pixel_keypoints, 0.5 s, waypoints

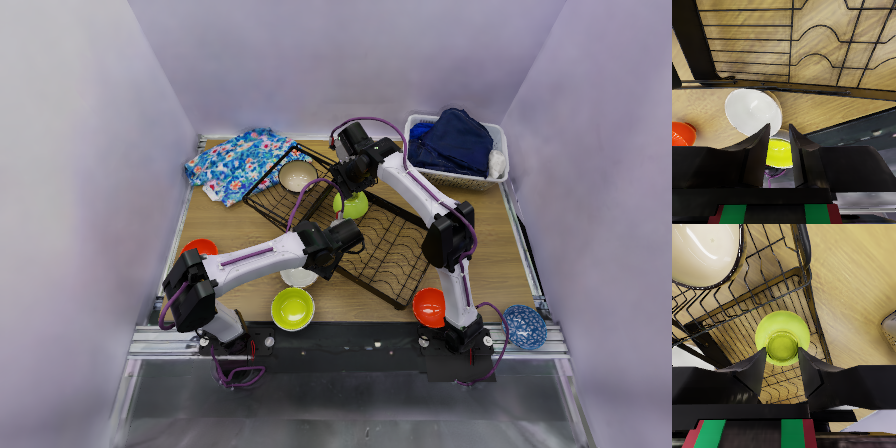R 45 -98 976, -29 12 95, 81 -49 31, 50. L -43 121 895, 4 15 99, 87 49 -11, 30. Camera 949, 1 -49 -87

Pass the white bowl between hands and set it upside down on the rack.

R530438504513456511519450497 L479566503491575503474560503
